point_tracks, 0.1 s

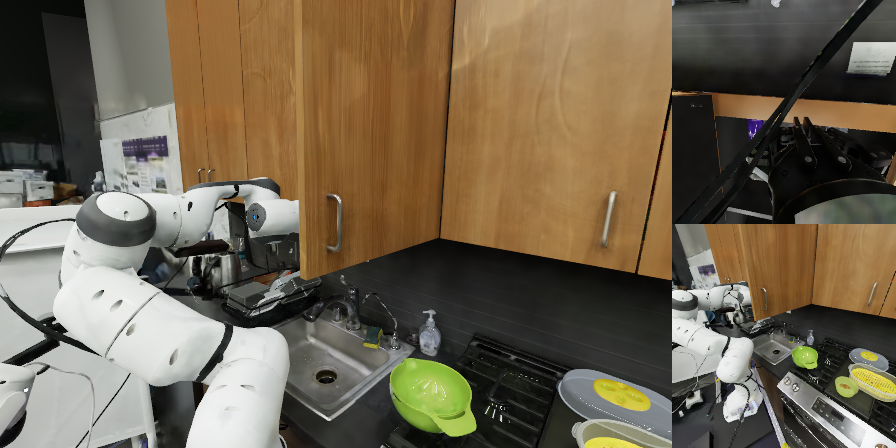R 72 -23 991, 77 0 64, -63 -12 77, 14. Camera 722, 0 -98 -20
0: (328.9, 215.8, 0.914)
1: (363.7, 216.9, 0.978)
2: (355.9, 215.8, 1.004)

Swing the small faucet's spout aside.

0: (336.3, 238.1, 0.989)
1: (363.9, 243.8, 1.066)
2: (355.8, 243.1, 1.089)
